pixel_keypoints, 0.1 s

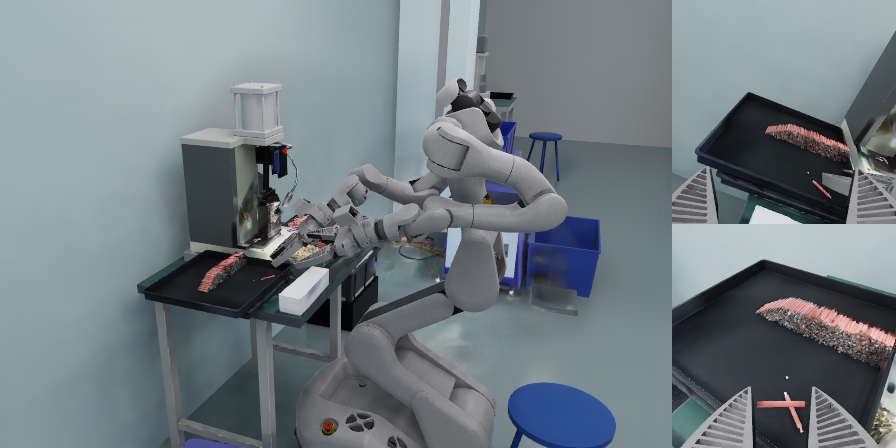R -193 111 1890, -75 66 6, -21 -33 92, 48. L -90 73 1681, -86 23 46, 23 -62 75, 119. Camera 825, 0 -94 -34

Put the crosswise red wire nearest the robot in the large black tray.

R455525485429569485427559481
